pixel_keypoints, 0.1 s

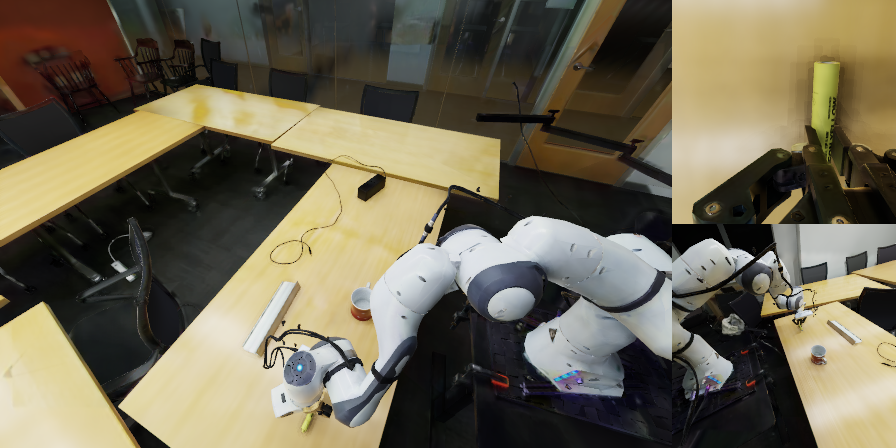R -69 550 809, 2 71 70, 90 29 -32, 15. Camera 978, -1 -71 -70

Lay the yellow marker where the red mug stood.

R474759503474771500479777506
